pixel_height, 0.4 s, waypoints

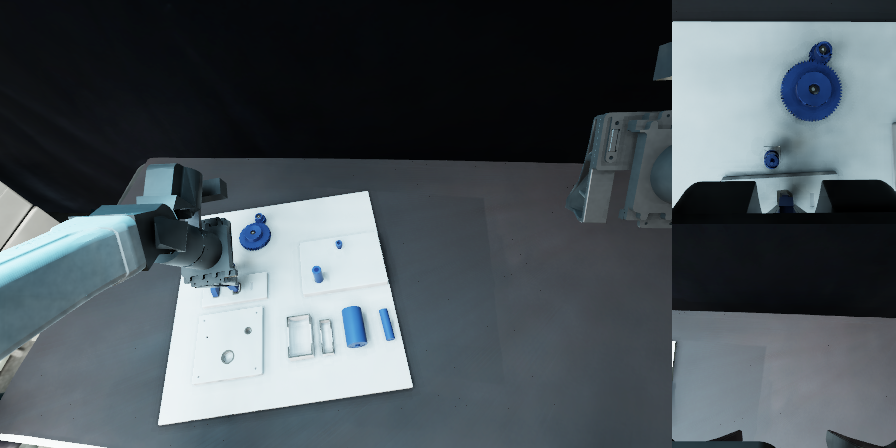R 280 328 232, 6 67 74, 100 0 -8, 73. L -230 518 243, 2 93 37, 99 -6 10, 10. Camera 561, -8 82 56, 100 9 0

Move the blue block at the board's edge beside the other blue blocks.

R609205233500500500501 L232288029496500501490
